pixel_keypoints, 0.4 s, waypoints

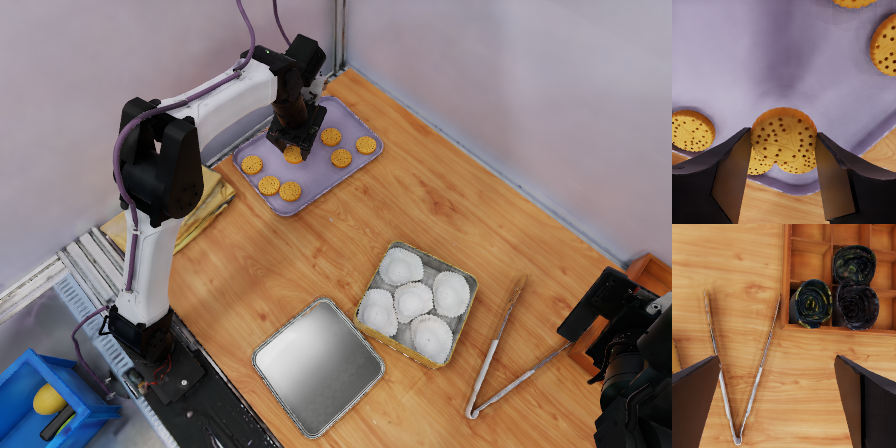R 360 137 479, 63 -24 74, 73 51 -45, 86. L -88 -163 850, 8 18 98, 94 32 -14, 48. Camera 764, 0 -43 -90

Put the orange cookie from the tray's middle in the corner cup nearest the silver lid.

R783746500 L483414358510463366488440380
